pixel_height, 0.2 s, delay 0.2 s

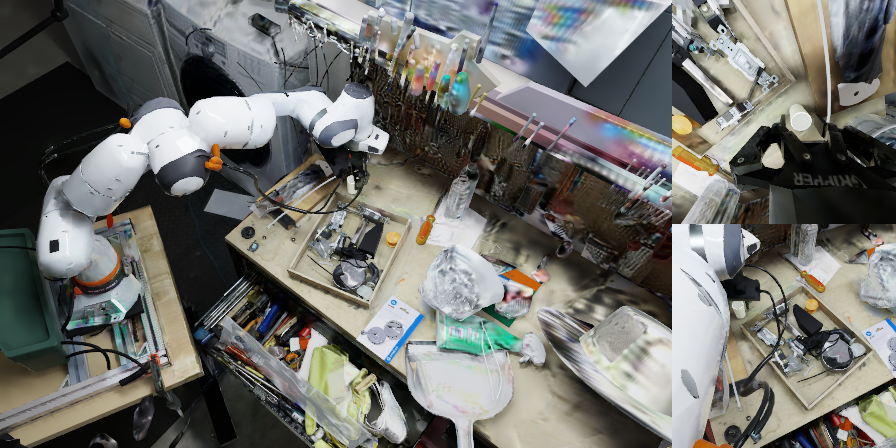R 48 1180 979, -1 100 0, -42 0 91, 54. Camera 1227, 0 82 57, 100 0 0

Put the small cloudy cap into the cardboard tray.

R353181047500500499499
